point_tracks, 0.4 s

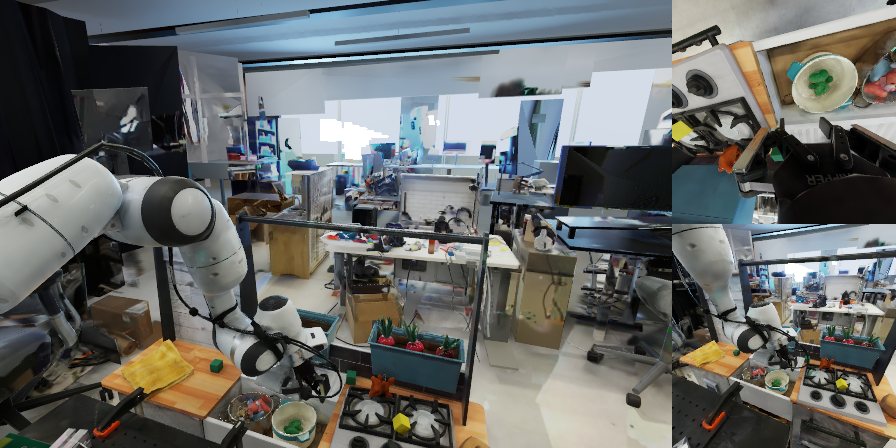R -66 481 897, 23 87 44, -87 -2 50, 65. Camera 840, 0 -97 -26
0: (300.3, 366.9, 0.845)
1: (325.4, 400.3, 0.876)
2: (300.0, 391.7, 0.918)

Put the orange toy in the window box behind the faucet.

0: (338.5, 349.5, 0.808)
1: (371.3, 379.0, 0.845)
2: (334.7, 371.5, 0.898)
